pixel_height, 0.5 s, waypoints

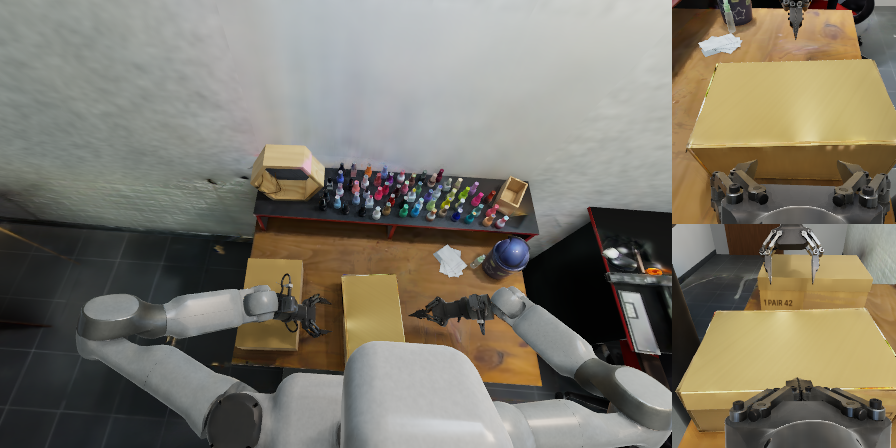R 270 1145 220, -82 57 -2, -4 -2 100, 0. L 3 1148 213, 71 70 2, 3 0 -100, 89. Camera 1296, 2 90 44, 100 -2 0

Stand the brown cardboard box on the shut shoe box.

R416316140499501499500 L335319138499500500500
